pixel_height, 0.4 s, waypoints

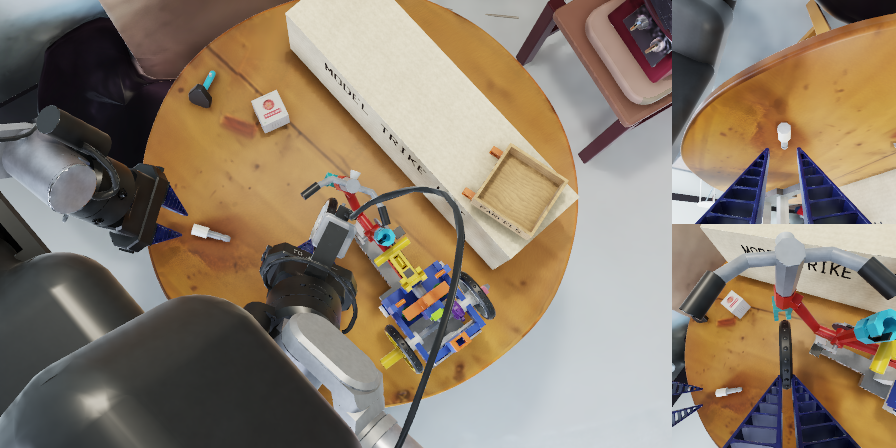R -26 1140 156, 8 77 63, 91 20 -37, 12. L -233 1258 205, 37 92 -8, 26 -1 97, 29. Camera 1312, 0 99 16, 100 0 0

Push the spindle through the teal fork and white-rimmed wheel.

R318245139505493501488 L178223053500500500499
